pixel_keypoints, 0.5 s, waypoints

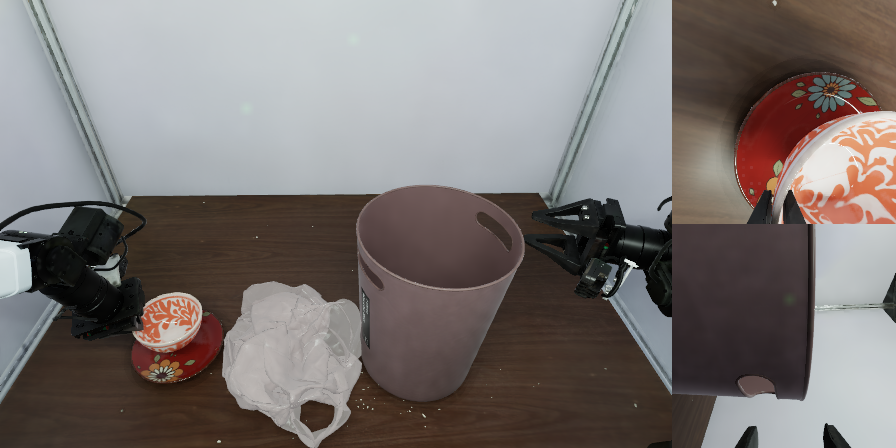R 287 7 601, -95 -19 25, 0 -78 -62, 41. L -335 169 707, 12 54 83, 94 -33 8, 6. Camera 661, -1 -78 -63

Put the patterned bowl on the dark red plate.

R795533500695530497707484502 L260614504309649506298655507
